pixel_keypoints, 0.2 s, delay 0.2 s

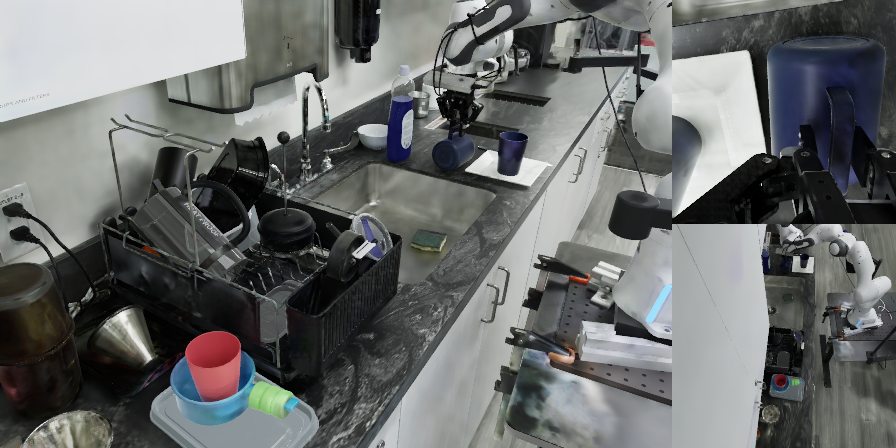R 343 -265 1540, 3 85 52, -75 -32 58, 22. Camera 776, 1 -87 -49

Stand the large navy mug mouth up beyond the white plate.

R623295507624360505613356502
